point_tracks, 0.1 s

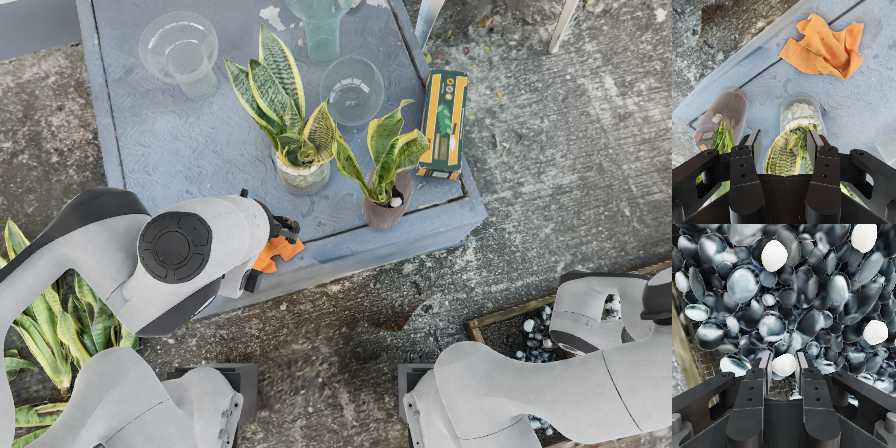R 591 329 1261, -9 28 96, 20 95 -26, 21. L -109 -10 754, 13 -10 99, -94 -31 10, 42. Camera 1406, -2 -26 -96
0: (575.5, 341.7, 1.146)
1: (547.3, 335.5, 1.267)
2: (552.1, 350.7, 1.256)
10: (246.4, 225.2, 0.636)
11: (252.8, 212.1, 0.757)
12: (287.7, 223.8, 0.751)

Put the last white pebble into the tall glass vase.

0: (585.3, 334.7, 1.077)
1: (555.4, 332.6, 1.195)
2: (557.6, 340.4, 1.189)
10: (246.5, 225.1, 0.636)
11: (253.0, 212.0, 0.757)
12: (287.9, 223.7, 0.751)
